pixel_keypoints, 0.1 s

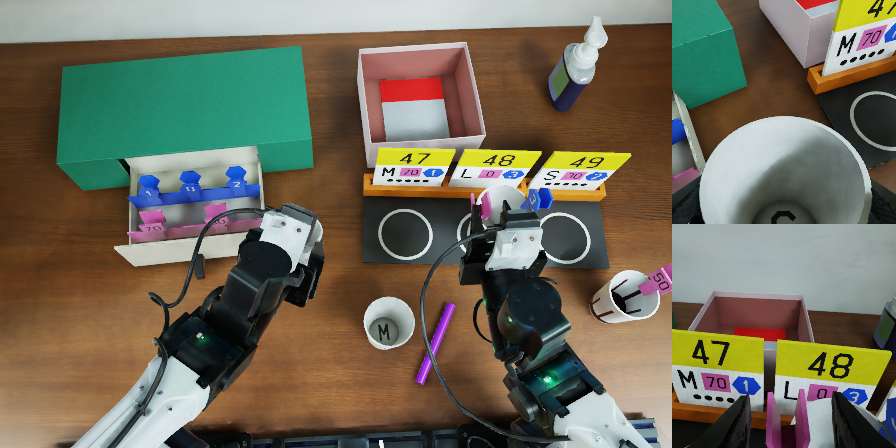R 210 -15 760, -4 -86 51, 100 -7 -5, 37. L -53 21 783, 31 -52 80, 93 34 -14, 61. Camera 897, 1 -36 -93

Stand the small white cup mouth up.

R670606500630486500676482500 L442611541493537536443516531
